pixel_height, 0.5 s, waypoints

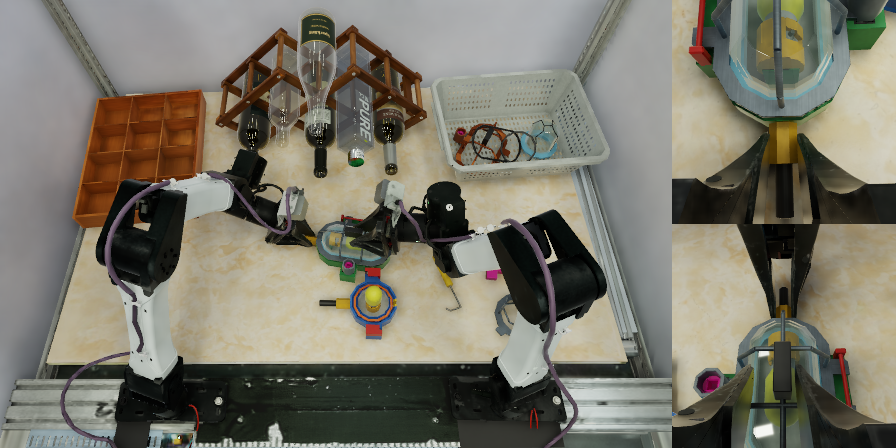R 7 870 459, -97 17 19, 19 2 98, 30. L -94 933 484, 88 45 -17, -20 2 -98, 20. Camera 957, -3 87 48, 100 4 0

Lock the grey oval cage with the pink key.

R381224134500500485505 L309239021499499502481
